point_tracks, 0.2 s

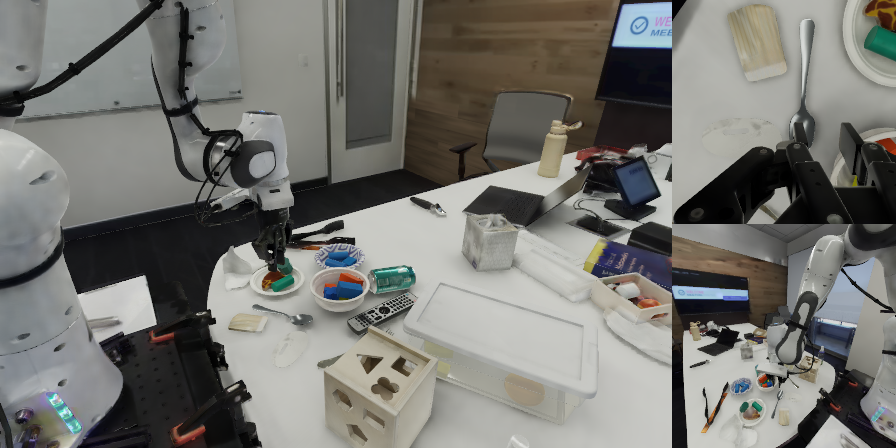R -140 93 918, 0 90 43, 42 -39 82, 31. Camera 646, -1 -89 -45
0: (272.6, 217.3, 0.866)
1: (270.3, 269.1, 0.897)
2: (282.0, 258.8, 0.939)

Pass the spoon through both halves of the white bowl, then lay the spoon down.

done
